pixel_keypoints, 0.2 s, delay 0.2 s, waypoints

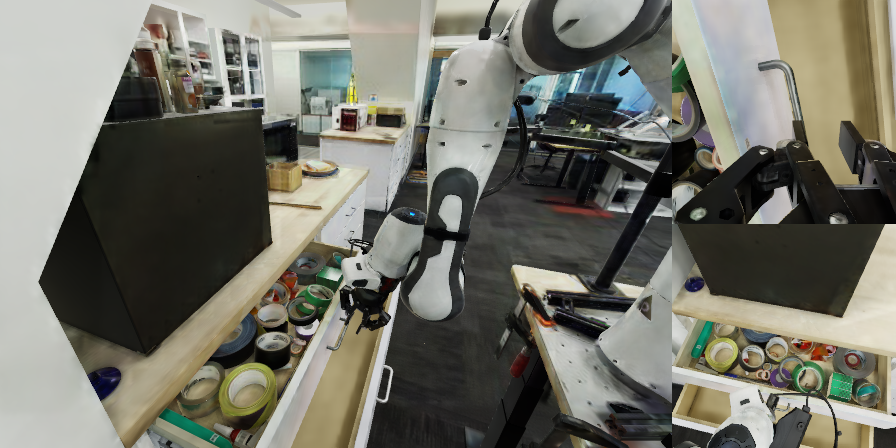R 46 257 700, -28 80 53, 80 50 -34, 31. Camera 469, 3 -89 -45

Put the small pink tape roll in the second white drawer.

R522573445507617458515637438
